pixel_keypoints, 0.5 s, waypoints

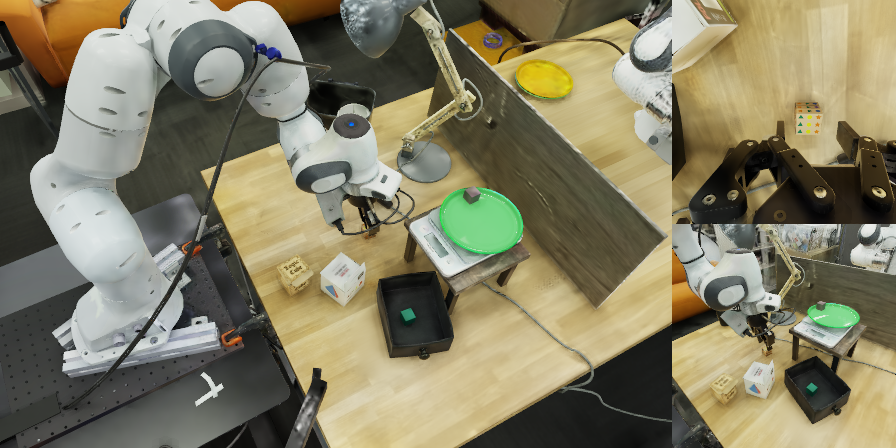R 76 -5 1280, 13 53 84, -30 -78 54, 58. Camera 1103, 0 -57 -82

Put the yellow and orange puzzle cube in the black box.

R529465524538527520527487523
